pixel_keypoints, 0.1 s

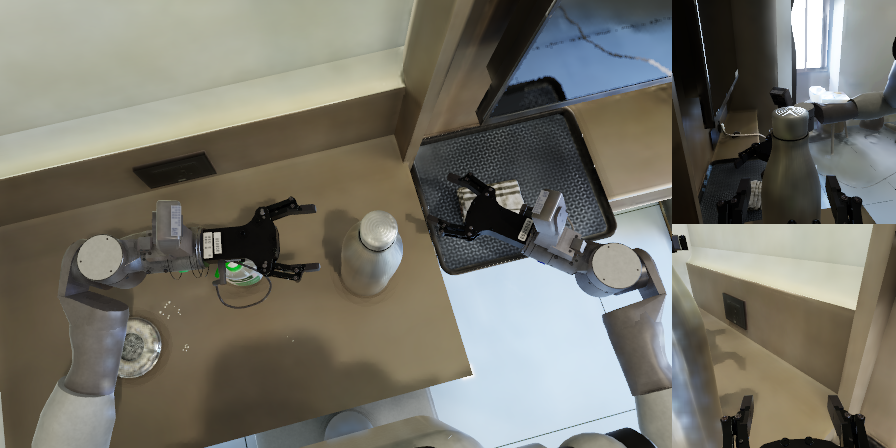R 173 -39 845, -88 -41 26, 47 -85 23, 70. L -36 18 698, 100 -9 -4, 8 96 -26, 70. Camera 1022, 0 -26 -97

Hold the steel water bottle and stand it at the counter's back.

R679507500595497500618425500 L389531501479572499476473499
